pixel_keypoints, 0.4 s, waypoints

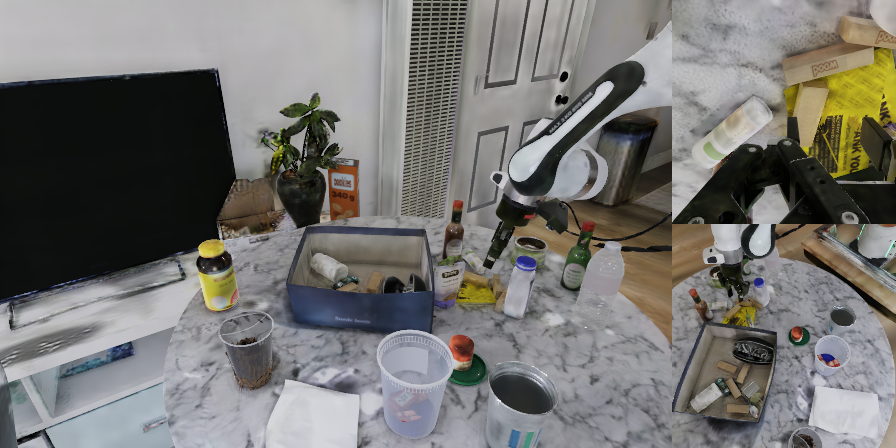R 373 85 964, -22 84 49, -49 34 -80, 50. Camera 595, -2 -89 -45

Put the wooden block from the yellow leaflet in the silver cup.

R674524528650569532646591526
